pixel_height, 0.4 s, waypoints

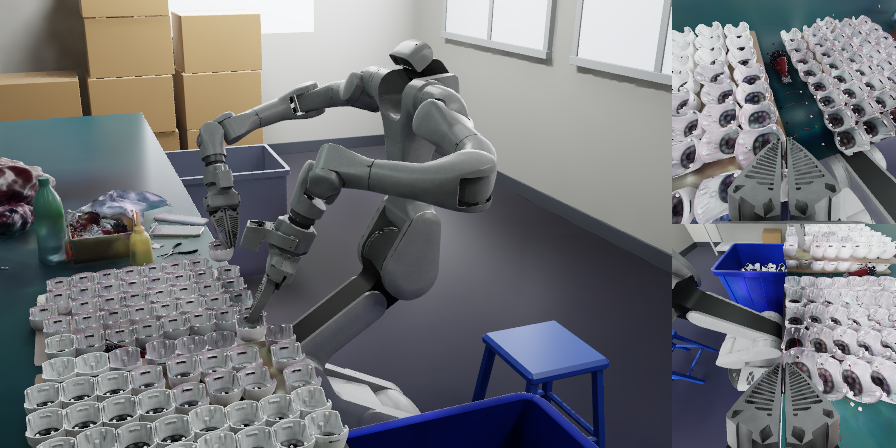R -295 768 1916, 21 81 -54, -93 -1 -37, 3. L -181 733 1424, -43 90 -1, -4 -1 100, 7. Base. Camera 847, 0 34 94, 100 0 0

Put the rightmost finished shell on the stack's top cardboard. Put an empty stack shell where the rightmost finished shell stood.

R220225121502515500497 L254296137500503496493 B500500500
